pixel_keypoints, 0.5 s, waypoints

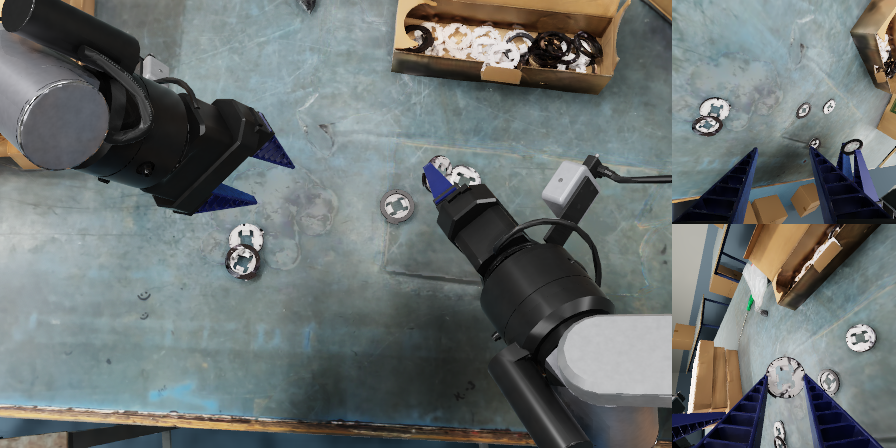R 106 -45 791, -30 -65 70, 56 47 68, 36. L -69 -44 784, 52 14 84, 70 -63 -34, 54. Camera 862, 1 -29 -96

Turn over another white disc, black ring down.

R698515530663443582678457538 L378541530445501556376537540
